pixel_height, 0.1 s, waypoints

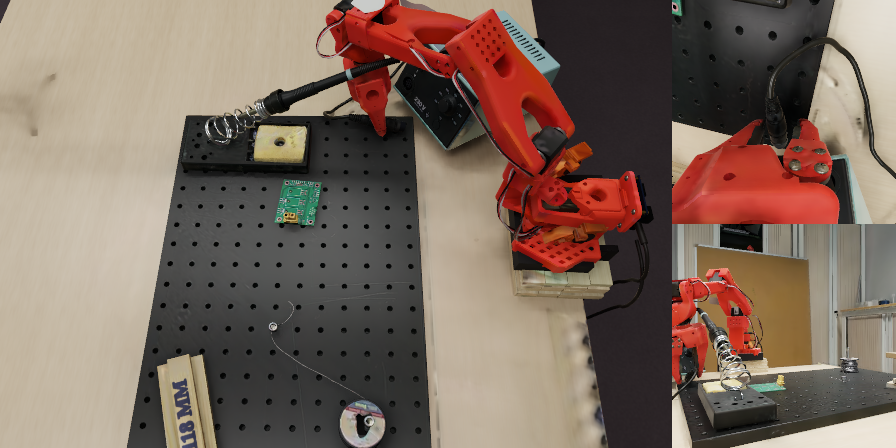R 44 553 429, 23 95 -20, -8 23 97, 26. Camera 573, -1 89 45, 100 2 0

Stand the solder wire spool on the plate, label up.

R371089050509501509501
